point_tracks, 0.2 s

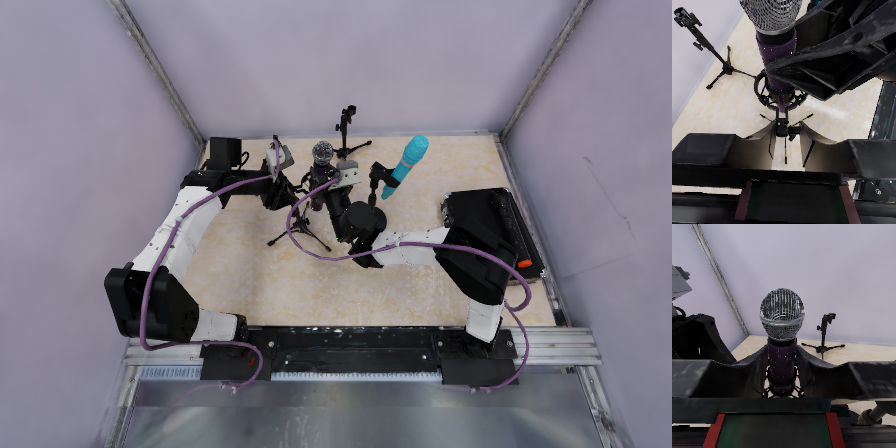R -36 -138 754, -30 -93 22, 93 -24 29, 41. L -111 -80 776, 82 -5 57, 38 80 -47, 37. Camera 862, -4 -49 -87
0: (336.2, 213.0, 0.727)
1: (310.0, 171.4, 0.745)
2: (332.9, 166.9, 0.762)
10: (247.2, 193.0, 0.708)
11: (296.7, 201.6, 0.763)
12: (289.8, 185.0, 0.790)

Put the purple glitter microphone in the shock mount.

0: (341.0, 214.5, 0.737)
1: (318.1, 174.4, 0.762)
2: (325.2, 172.2, 0.769)
10: (246.9, 193.3, 0.709)
11: (295.1, 198.3, 0.768)
12: (290.8, 188.0, 0.785)
